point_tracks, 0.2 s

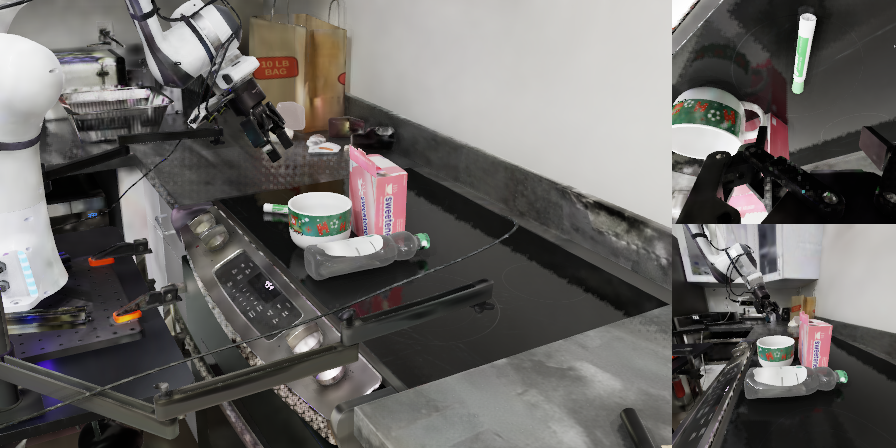R -107 -145 1489, 56 80 21, 21 -38 90, 88. Camera 584, 0 -92 -39
0: (250.7, 105.5, 1.463)
1: (277.0, 161.9, 1.440)
2: (291.1, 146.6, 1.537)

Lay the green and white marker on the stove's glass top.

0: (250.0, 105.2, 1.462)
1: (276.4, 161.7, 1.439)
2: (290.6, 146.3, 1.537)
